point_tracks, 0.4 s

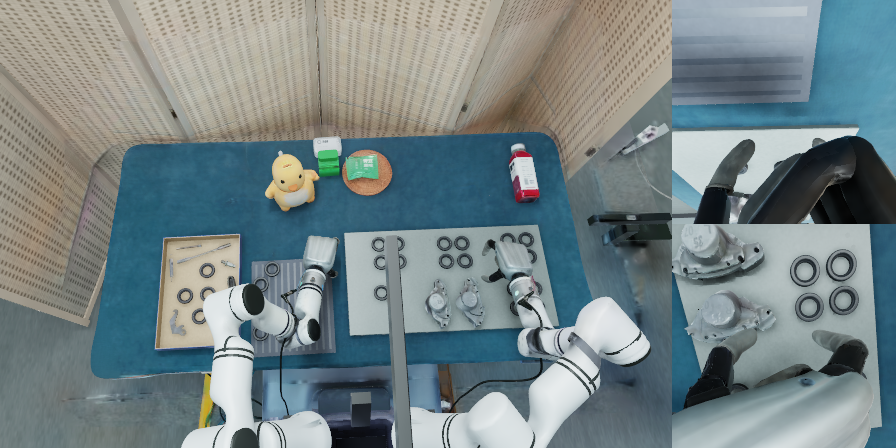R 400 111 1277, -26 32 91, 12 -93 36, 55, tips 24 92 124, 19 137 143, -2 80 88, -16 86 79, -35 85 78. L -8 105 1334, 41 29 87, -5 -94 33, 54, tips -8 84 128, 4 128 154, 10 74 84, 22 85 73, 39 88 65. Camera 1342, 0 -36 -93
0: (512.6, 253.7, 1.167)
1: (485.9, 279.1, 1.263)
2: (486.1, 252.2, 1.290)
3: (0.024, 0.092, 0.124)
4: (0.019, 0.137, 0.143)
5: (-0.002, 0.080, 0.088)
6: (-0.016, 0.086, 0.079)
7: (-0.035, 0.085, 0.078)
10: (313.8, 251.3, 1.230)
11: (332.7, 248.9, 1.346)
12: (333.8, 274.5, 1.321)
13: (-0.008, 0.084, 0.128)
14: (0.004, 0.128, 0.154)
15: (0.010, 0.074, 0.084)
16: (0.022, 0.085, 0.073)
17: (0.039, 0.088, 0.065)

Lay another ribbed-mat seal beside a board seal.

0: (512.6, 253.6, 1.167)
1: (485.9, 280.0, 1.262)
2: (486.1, 251.2, 1.291)
10: (262.7, 263.6, 1.231)
11: (280.9, 252.3, 1.351)
12: (292.8, 277.6, 1.326)
13: (-0.008, 0.085, 0.128)
